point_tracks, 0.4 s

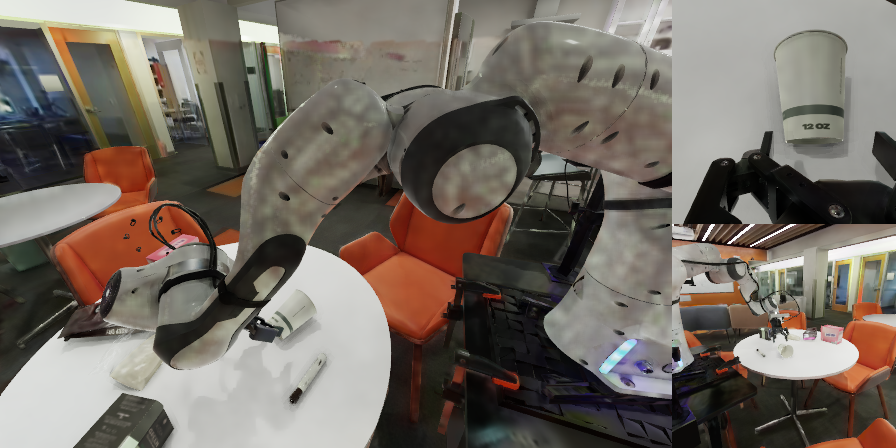R -161 238 655, 48 40 78, 74 29 -60, 87. Camera 587, -4 -88 -48
0: (231.2, 315.2, 0.561)
1: (257.3, 311.2, 0.687)
2: (283.6, 333.7, 0.622)

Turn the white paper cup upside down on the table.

0: (240.6, 323.9, 0.588)
1: (263.5, 318.7, 0.714)
2: (289.6, 341.2, 0.650)
